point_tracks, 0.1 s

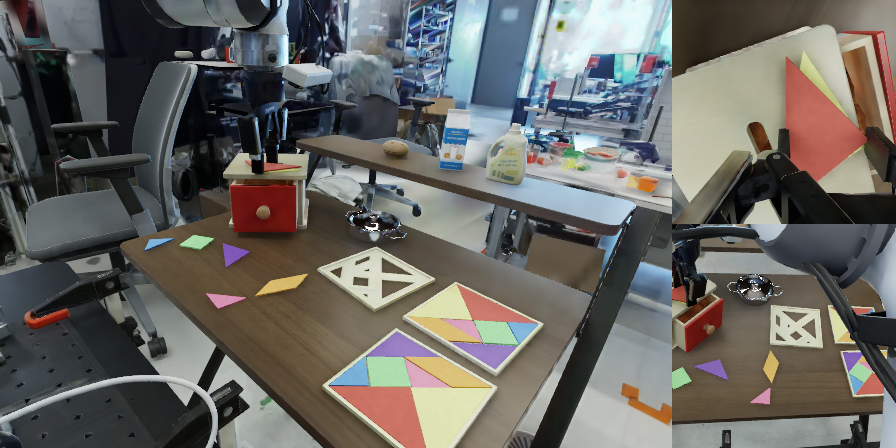R -130 -110 711, -4 91 41, -26 39 -88, 59. Camera 318, 4 -91 -41
0: (263.0, 96.7, 0.661)
1: (274.3, 159.5, 0.745)
2: (256.2, 170.4, 0.676)

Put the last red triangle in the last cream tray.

0: (262.6, 96.0, 0.659)
1: (269.7, 161.8, 0.725)
2: (260.6, 167.1, 0.691)
